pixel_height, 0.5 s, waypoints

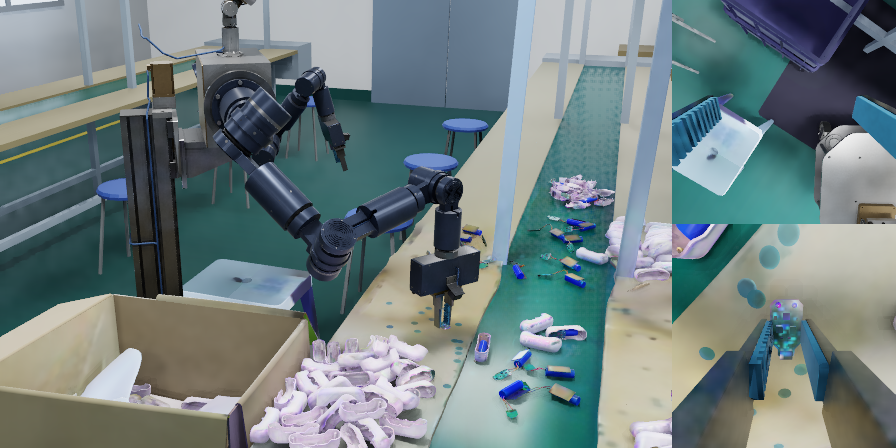R 239 799 1557, 0 100 0, -86 0 -52, 19. L 17 699 2516, 27 96 8, 23 2 -97, 91. Base. Camera 852, 0 34 94, 100 0 0

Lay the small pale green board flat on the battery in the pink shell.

R477329052500580500495 L341163153500500500500
